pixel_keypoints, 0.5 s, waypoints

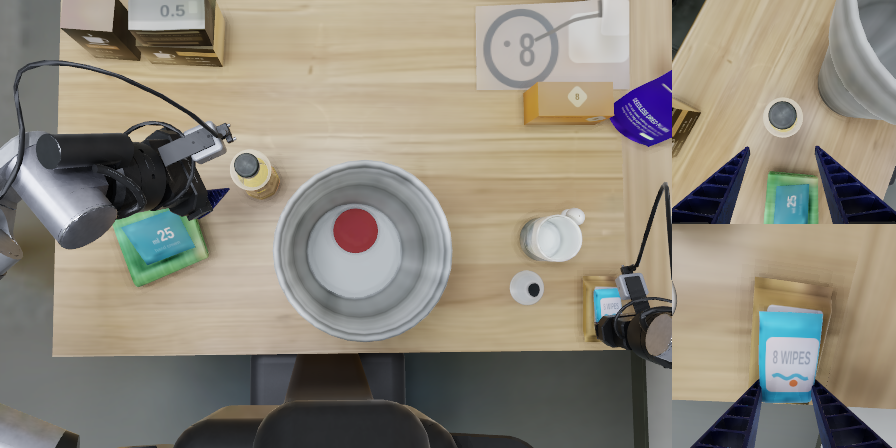R 548 197 1073, 2 -2 100, 99 -13 -2, 46. L -185 -83 819, 44 -17 88, 43 90 -4, 67. Camera 1111, 2 -5 -100

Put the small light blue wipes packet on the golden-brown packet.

R804667498751651499792643498 L323431500391456500370384500
